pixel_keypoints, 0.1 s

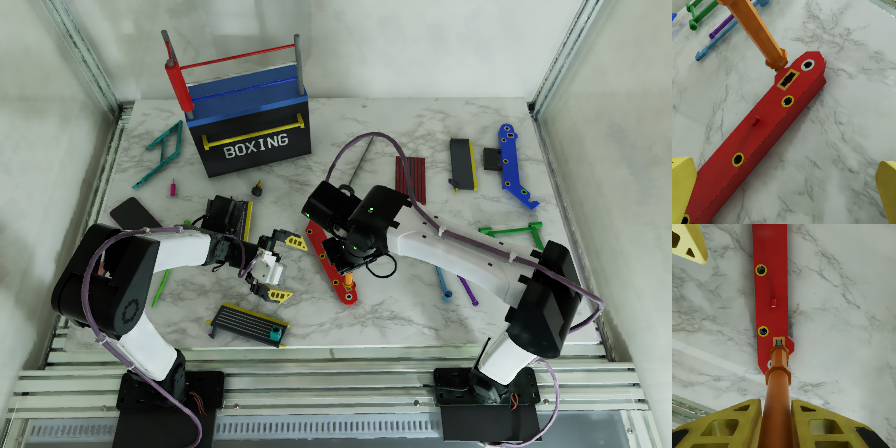R 25 64 866, -10 27 96, 90 -38 21, 14. L -86 97 958, 89 31 35, -31 95 -5, 91. Camera 946, 1 -50 -87

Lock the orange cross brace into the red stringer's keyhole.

R523529503508554504518548501 L405544500451608499469529500
